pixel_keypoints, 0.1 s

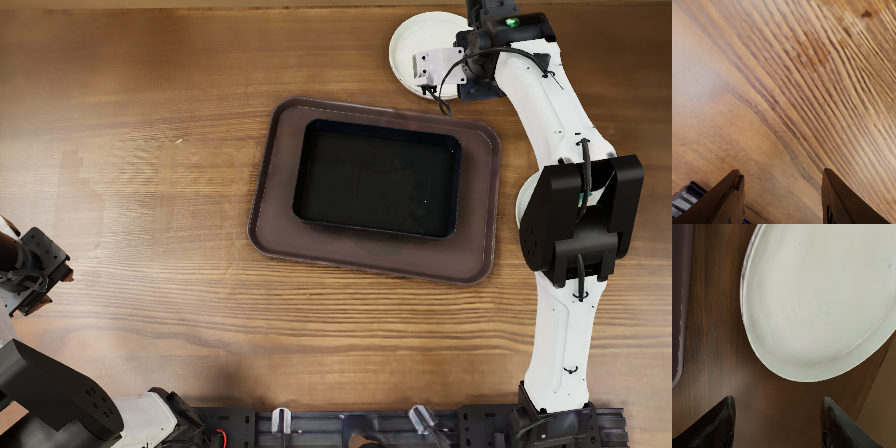R 220 -246 923, 7 -11 99, -11 -99 -10, 41. L -390 86 783, 2 33 94, 63 -74 25, 36. Camera 904, 0 -31 -95

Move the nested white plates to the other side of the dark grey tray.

R641261515621307513618257514 L172558500237567501205617499
